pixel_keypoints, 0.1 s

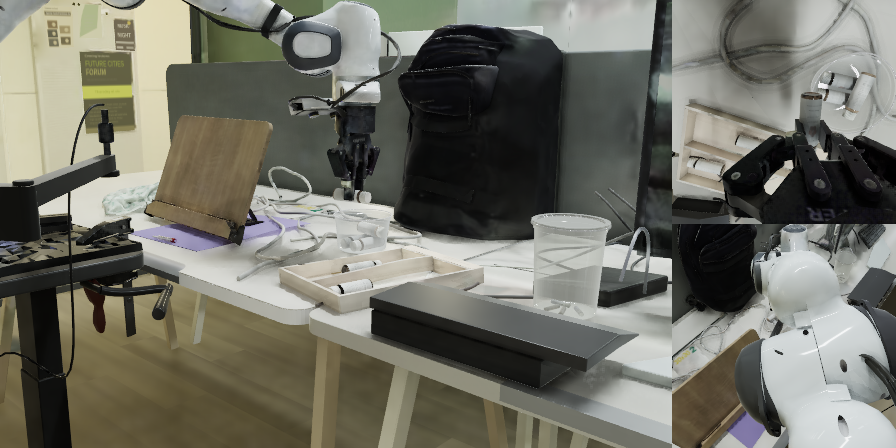R 33 -59 1303, -2 98 18, 62 -13 77, 23. Camera 337, 0 -98 -21

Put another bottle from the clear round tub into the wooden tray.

R507361471504459479509456468
